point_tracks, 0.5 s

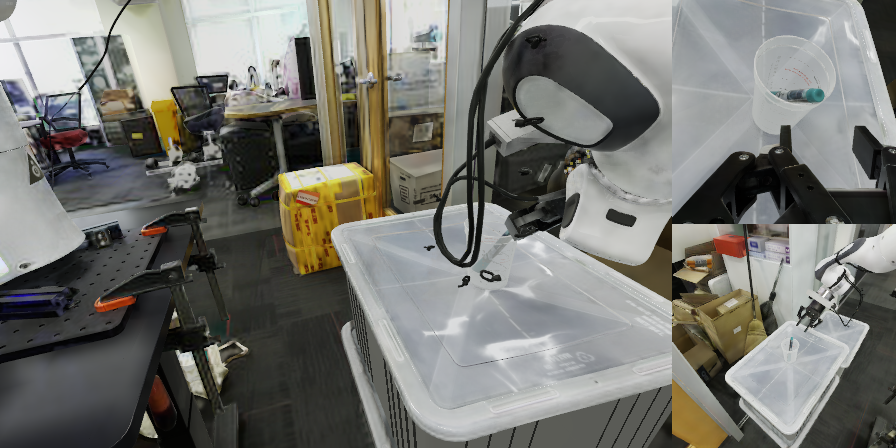R 284 0 496, 11 29 95, 93 -37 0, 51. Camera 386, -9 -91 -42
0: (584.6, 192.8, 0.382)
1: (513.9, 233.6, 0.496)
2: (560.5, 215.1, 0.496)

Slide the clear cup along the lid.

0: (565.3, 239.7, 0.417)
1: (504.4, 268.0, 0.532)
2: (548.3, 251.1, 0.531)
